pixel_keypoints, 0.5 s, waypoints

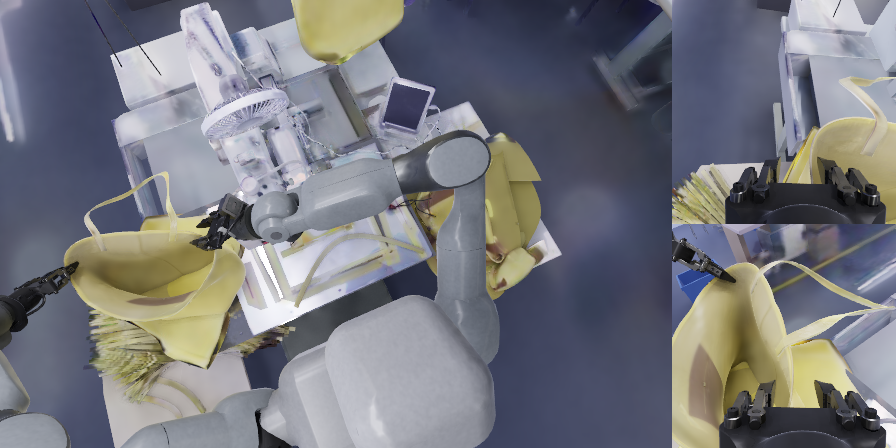R -349 27 921, -77 15 63, 19 -87 45, 46. L -653 106 901, 0 -39 92, 94 -33 -14, 43. Camera 1594, 0 -26 -97

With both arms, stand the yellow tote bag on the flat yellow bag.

R390501468355532467367492472 L185616460237565463212578465
